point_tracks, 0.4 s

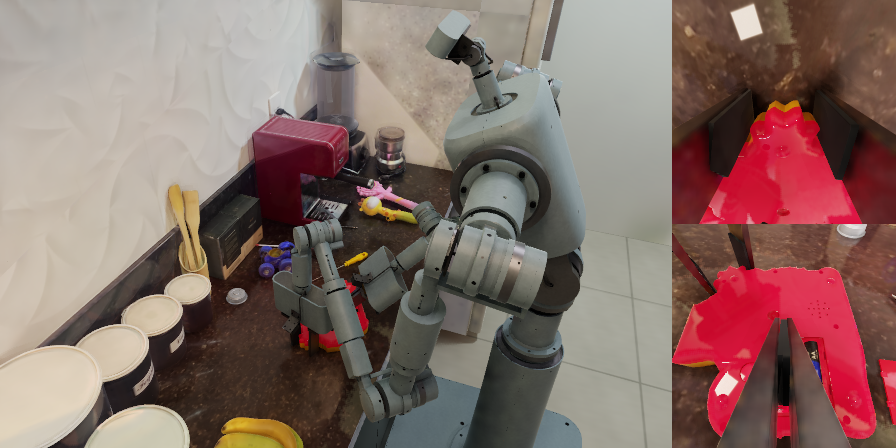R 12 211 1290, -74 61 28, -16 -56 81, 0. L -74 284 1238, -1 83 56, -78 -35 52, 47. Camera 948, 0 -83 -56
0: (378.0, 281.4, 1.257)
1: (341.6, 312.4, 1.282)
2: (340.3, 306.8, 1.298)
10: (303.3, 306.3, 1.172)
11: (294.3, 337.4, 1.255)
12: (315.6, 350.7, 1.221)

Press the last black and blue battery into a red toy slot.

0: (377.9, 280.6, 1.254)
1: (342.0, 311.9, 1.282)
2: (340.7, 306.2, 1.298)
10: (304.7, 304.8, 1.173)
11: (302.9, 339.9, 1.247)
12: (310.2, 344.4, 1.235)
